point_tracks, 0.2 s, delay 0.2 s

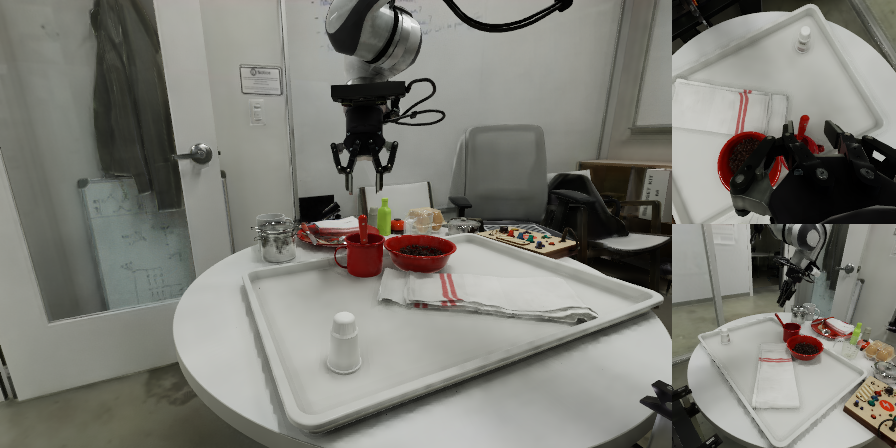R 55 -69 641, -1 98 -18, -99 1 10, 45. Camera 300, -3 -97 -25
0: (363.9, 131.8, 0.662)
1: (380.8, 188.5, 0.637)
2: (347.5, 189.1, 0.644)

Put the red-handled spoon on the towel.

0: (363.5, 146.0, 0.669)
1: (380.2, 202.6, 0.644)
2: (346.9, 203.0, 0.651)
